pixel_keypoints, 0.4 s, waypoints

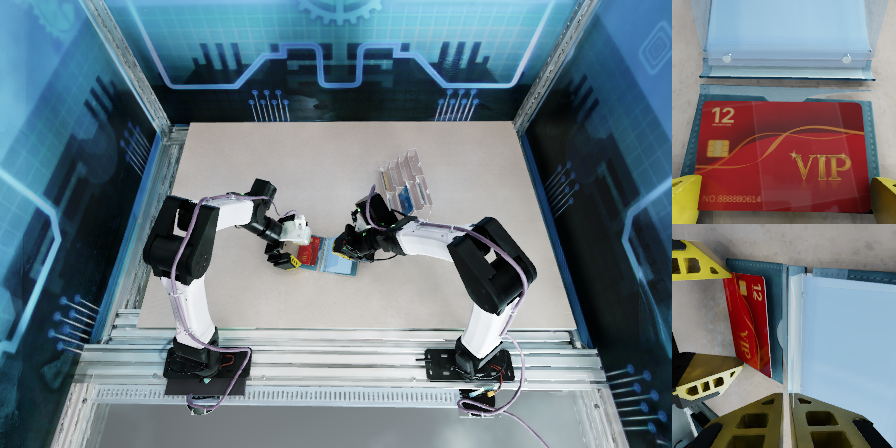R 3 73 999, -67 28 69, 72 44 53, 3. L -99 68 1045, 64 47 61, -16 86 -49, 84. Camera 953, -1 -50 -87

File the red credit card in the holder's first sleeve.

R534525498500541502504544497 L431508501460561504467515499
